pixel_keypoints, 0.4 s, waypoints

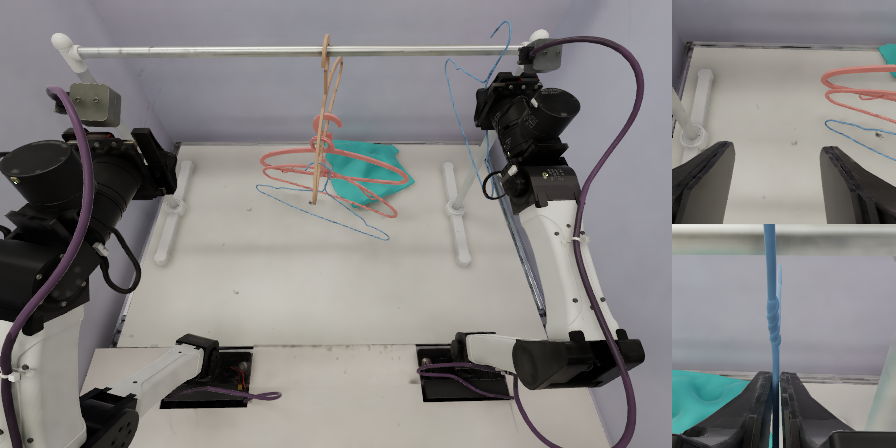R 288 -254 613, -5 -88 47, 100 -3 4, 4. L -289 -106 501, -3 -74 67, 100 -1 3, 44. Camera 851, 2 -52 -86

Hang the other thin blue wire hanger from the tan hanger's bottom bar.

R679385443654308441663308441 L286480500337400501299400500
